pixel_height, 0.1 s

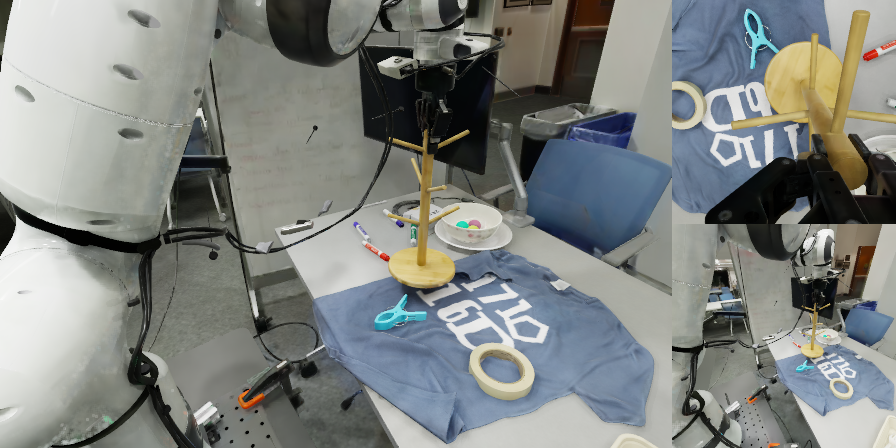R 182 239 754, -3 100 0, -14 0 99, 24. Camera 619, -4 48 88, 100 7 0

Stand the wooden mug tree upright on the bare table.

R413146379500503497476
